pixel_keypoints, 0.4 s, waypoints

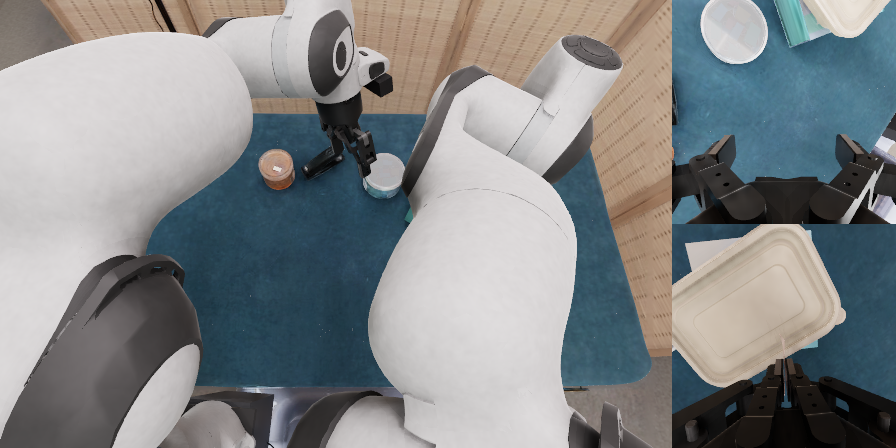R 274 -52 704, -4 43 90, 77 58 -25, 3. L 29 -121 701, 19 61 77, 53 59 -61, 85. Camera 844, 0 -37 -93

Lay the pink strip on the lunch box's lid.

R666371538635426531642433533 L504326501532428497500386503
